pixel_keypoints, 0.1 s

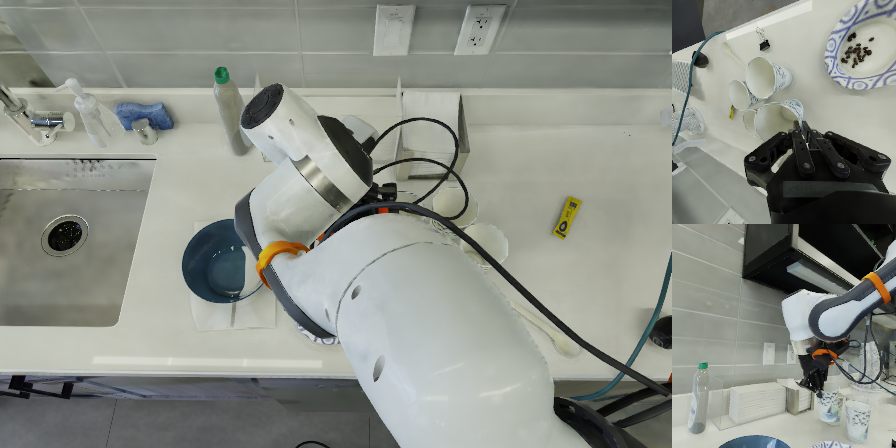R 78 -13 796, 49 38 78, -87 19 45, 7. Camera 852, -1 -45 -89

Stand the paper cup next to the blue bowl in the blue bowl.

R461439452503487461489492460
